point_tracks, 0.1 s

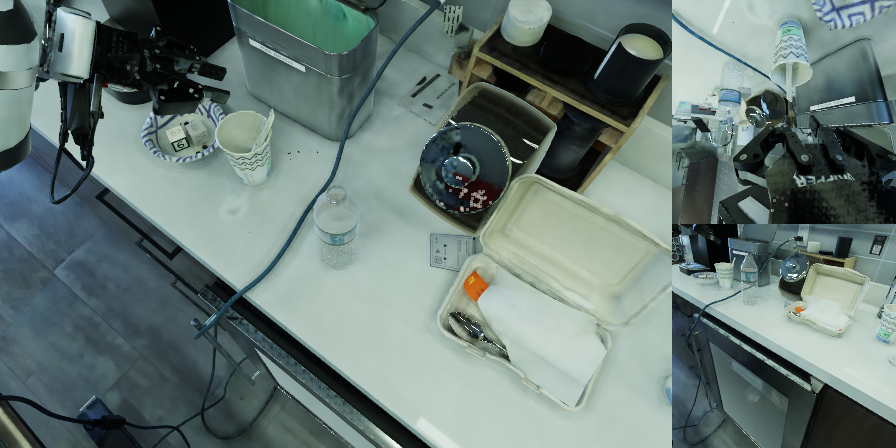R -166 -198 705, 82 9 56, -19 -89 43, 40. Camera 752, -1 -45 -89
0: (129.3, 61.2, 0.638)
1: (220.6, 100.9, 0.693)
2: (216.9, 68.6, 0.718)

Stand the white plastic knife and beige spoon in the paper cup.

0: (115.6, 59.8, 0.621)
1: (209.9, 102.6, 0.675)
2: (206.8, 70.0, 0.702)
